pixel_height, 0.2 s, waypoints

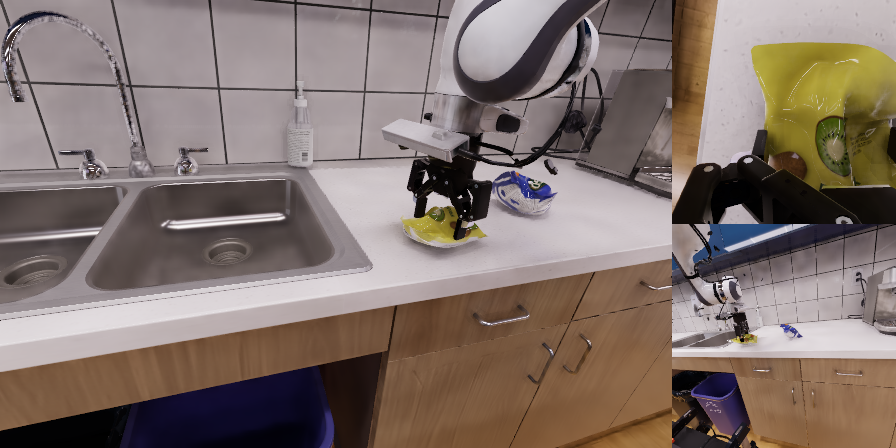R 188 251 504, 0 100 -1, -52 0 85, 87. Camera 469, 2 45 89, 100 -5 0

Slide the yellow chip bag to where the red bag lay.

R438227220500498500501
